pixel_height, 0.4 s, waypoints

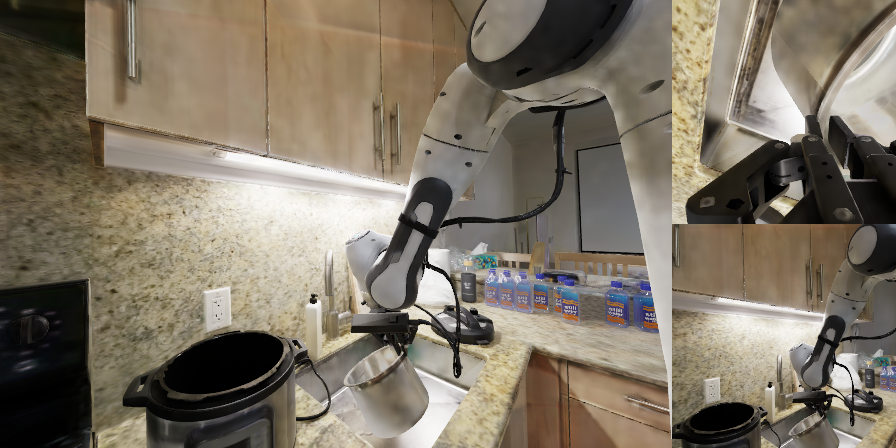R 169 335 632, 35 91 23, -87 22 45, 10. Camera 588, 0 -1 100, 100 2 0

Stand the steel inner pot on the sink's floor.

R399350250502501502490
